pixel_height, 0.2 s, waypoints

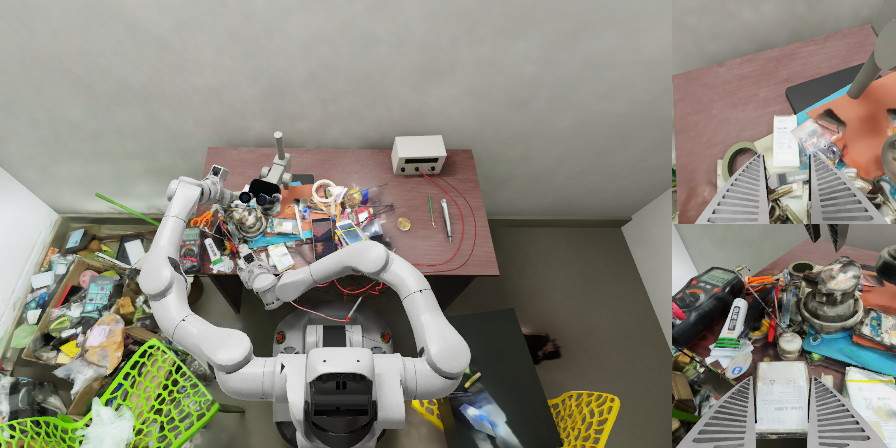R -293 1337 554, -37 74 56, 84 1 54, 62. L -362 1273 817, 19 84 51, 93 0 -36, 49. Camera 1388, 2 88 48, 100 -2 0

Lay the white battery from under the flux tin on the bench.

R249263062500500500488 L235195115500500500499
